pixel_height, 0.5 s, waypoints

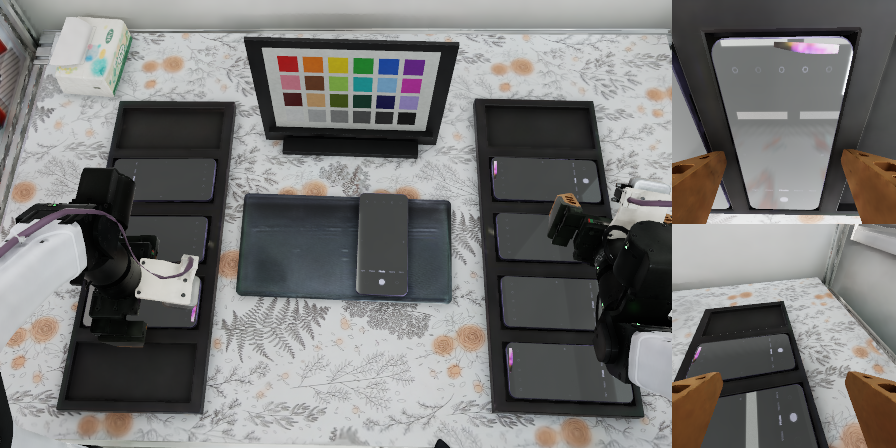R 358 762 373, 19 40 90, 98 1 -21, 98. L -294 829 271, 0 100 1, -2 1 -100, 91. Camera 863, -2 91 42, 100 2 0

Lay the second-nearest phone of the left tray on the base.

R609209101 L141299031499500500497
